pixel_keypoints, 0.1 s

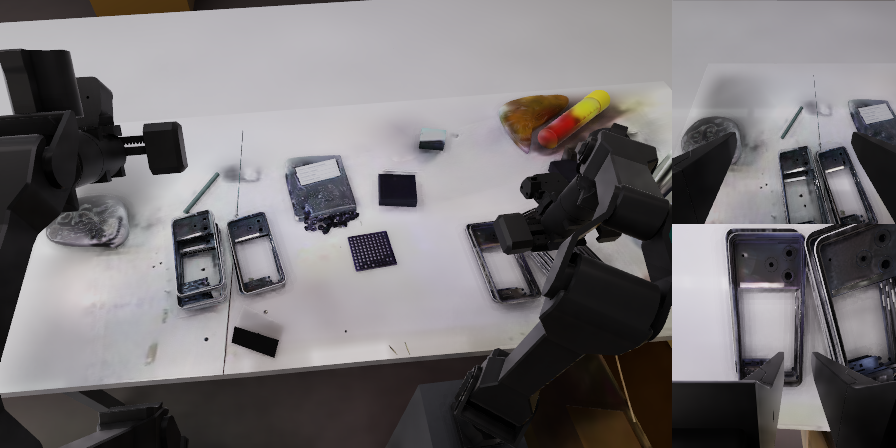R 346 41 737, -1 48 88, 99 -12 8, 20. L -287 -103 591, -9 -25 96, 99 -9 7, 86. Camera 709, 0 -59 -81

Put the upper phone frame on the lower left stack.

R733493521689546519708542518 L252401500332384500253393500
